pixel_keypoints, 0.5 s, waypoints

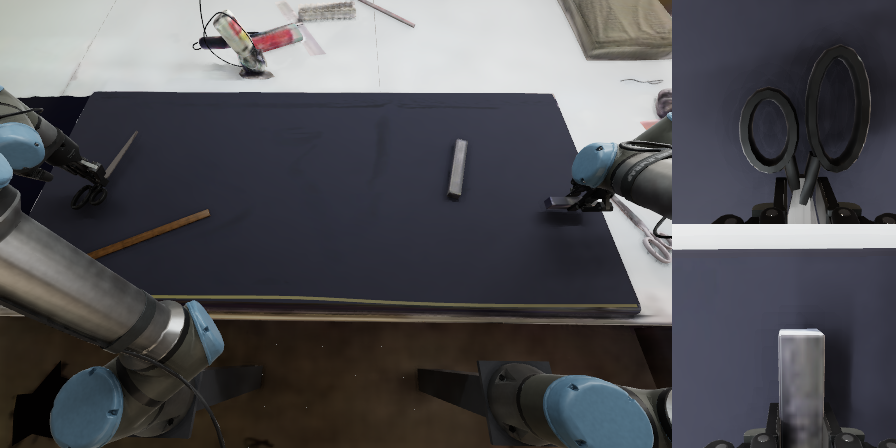R 625 -56 777, 1 42 91, -1 91 -42, 27. L -666 -122 824, 1 42 91, -97 -21 11, 22. Camera 762, -1 -42 -91

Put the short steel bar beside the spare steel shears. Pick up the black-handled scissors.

R803360581762401563765409578 L229395500261434498269437501
